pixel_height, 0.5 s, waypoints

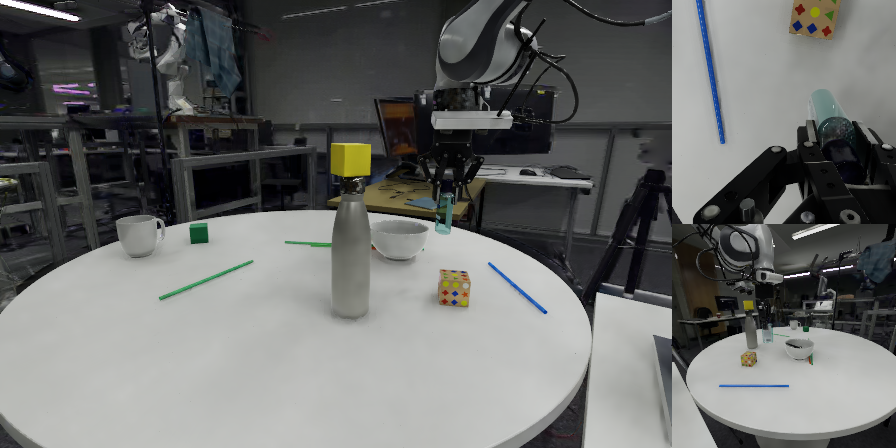R 234 141 748, -1 100 -2, -100 -1 6, 31. Camera 328, 0 26 97, 100 -1 0

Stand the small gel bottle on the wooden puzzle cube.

R459210177502513499470
